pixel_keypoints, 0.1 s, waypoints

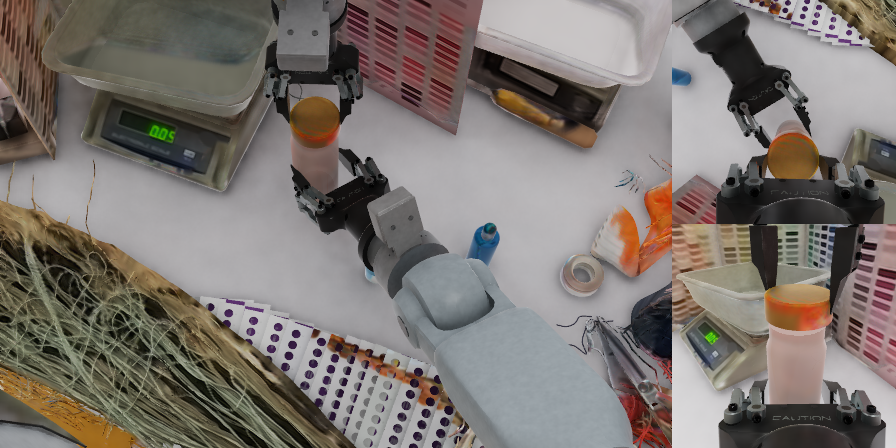R -26 -77 1020, -45 -53 72, 87 -45 21, 55. L -23 -118 928, 0 43 90, -100 -2 1, 56. Camera 952, 0 -43 -90

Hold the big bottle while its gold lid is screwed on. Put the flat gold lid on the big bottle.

R524484501457422502500391499 L476253517450348515506350516
